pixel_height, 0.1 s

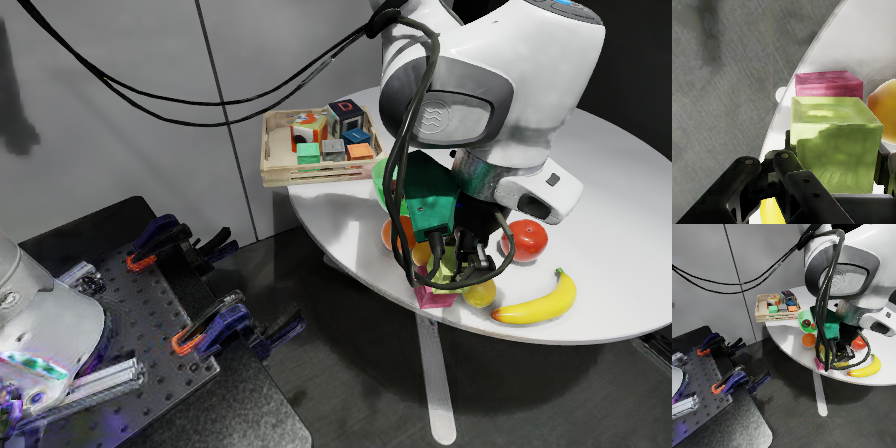R 180 408 309, 0 100 0, -1 0 100, 51. Camera 493, 0 71 70, 100 0 0

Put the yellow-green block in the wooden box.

R445256106499500503460
